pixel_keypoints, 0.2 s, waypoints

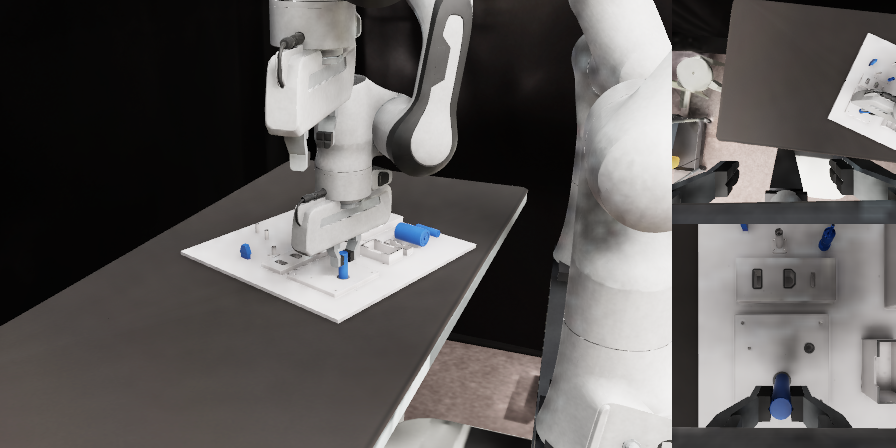R 12 53 1177, 1 93 37, 67 -28 69, 15. L -25 -83 797, -1 93 36, 27 -35 90, 78. Camera 530, 0 -93 -37

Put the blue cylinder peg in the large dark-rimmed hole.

R506446501503554505511548496
